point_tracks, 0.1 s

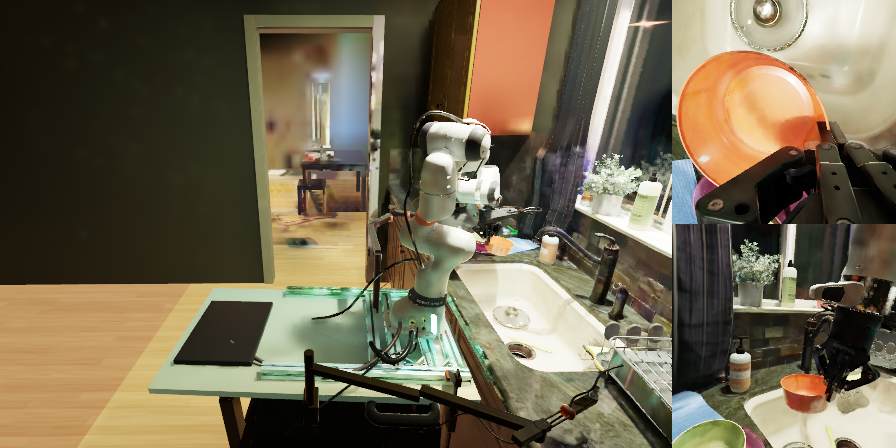R 662 80 1628, 16 90 41, -98 20 -6, 3. Camera 781, 0 -93 -36
0: (487.5, 217.3, 1.579)
1: (489.9, 241.6, 1.629)
2: (484.8, 242.7, 1.627)

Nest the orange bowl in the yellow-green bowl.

0: (482.8, 208.1, 1.656)
1: (483.9, 230.8, 1.714)
2: (480.8, 232.3, 1.706)
